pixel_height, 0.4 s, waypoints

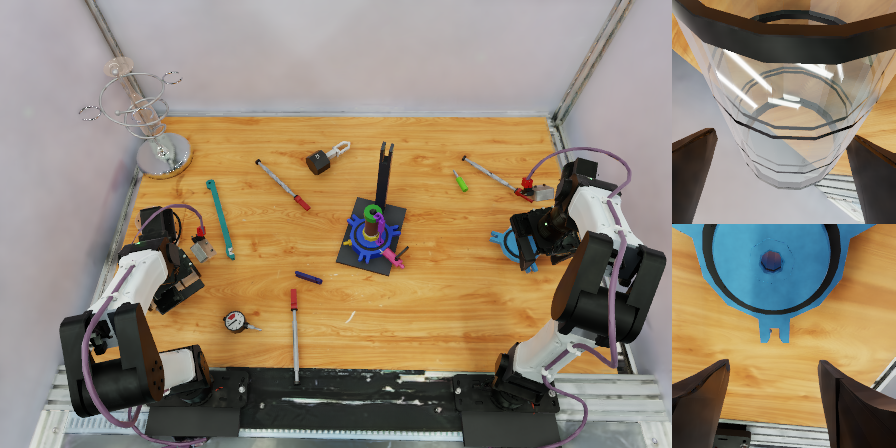R 421 890 421, -2 99 13, 99 0 17, 66. L -422 904 374, -36 90 23, 58 41 -70, 93. Camera 962, -2 86 50, 100 2 0

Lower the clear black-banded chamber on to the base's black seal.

R539260072500500500501 L152290036497500498501
